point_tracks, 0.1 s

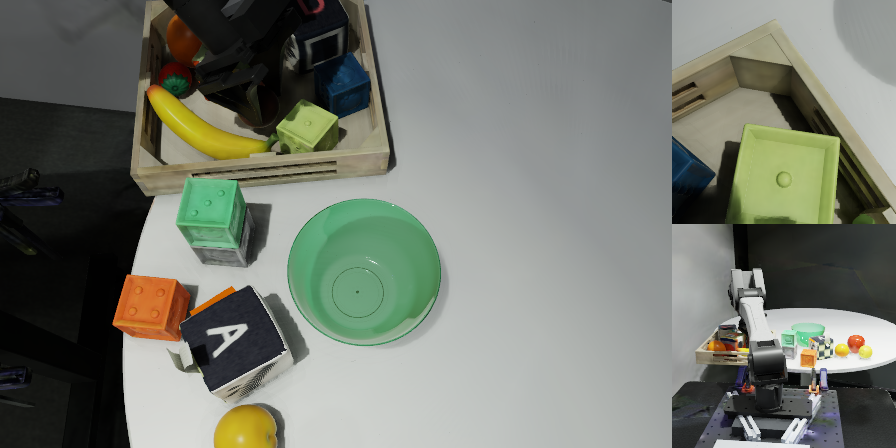R -89 -147 608, 57 58 59, -42 82 -39, 46. Camera 543, -1 -43 -90
0: (190.3, 23.2, 0.537)
1: (276.0, 84.0, 0.620)
2: (250.0, 123.0, 0.595)

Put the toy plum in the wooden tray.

0: (189.8, 24.4, 0.536)
1: (275.2, 86.9, 0.617)
2: (251.0, 122.7, 0.594)
